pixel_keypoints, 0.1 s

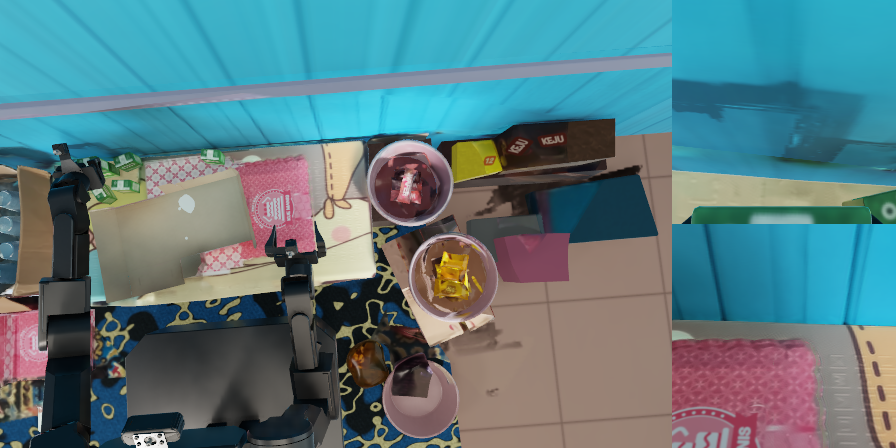R -103 10 1210, -8 -90 42, 100 -10 -2, 99. L -656 -160 1271, -12 -59 80, 98 -18 2, 50. Camera 1377, -1 -9 -100

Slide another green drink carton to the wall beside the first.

L240446500265407500243413500
